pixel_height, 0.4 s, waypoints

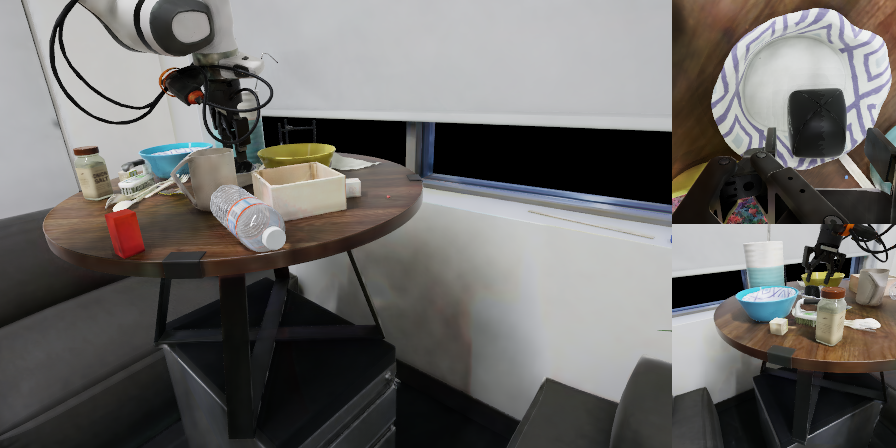R -234 154 852, -1 97 25, -60 -21 77, 68. Camera 221, -2 37 93, 100 4 0

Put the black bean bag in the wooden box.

R237166036500501500499
